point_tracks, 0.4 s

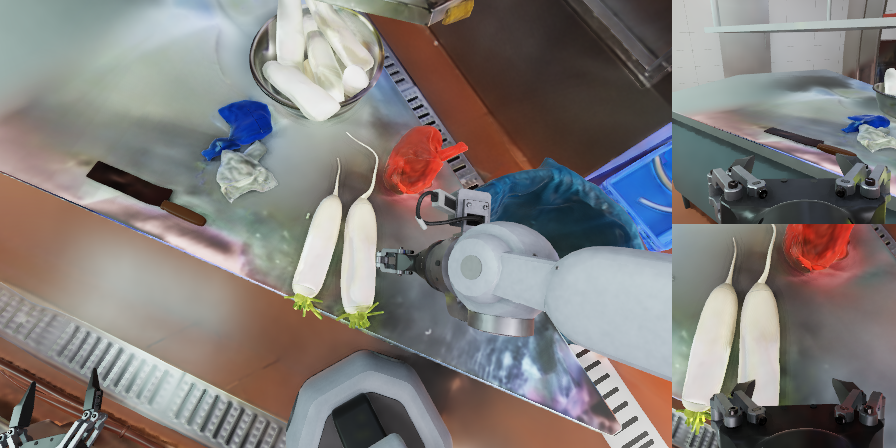R 122 67 627, -12 8 99, 99 10 11, 86. L -410 232 528, -20 -81 54, 98 -21 5, 90. Camera 770, 0 -30 -95
0: (429.8, 264.2, 0.508)
1: (375.1, 259.1, 0.621)
2: (432.5, 264.1, 0.633)
10: (44.3, 473.7, 0.463)
11: (101.0, 369.6, 0.531)
12: (26.9, 386.5, 0.525)

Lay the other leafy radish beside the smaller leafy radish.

0: (442.5, 262.4, 0.496)
1: (384.0, 257.1, 0.609)
2: (442.7, 262.5, 0.621)
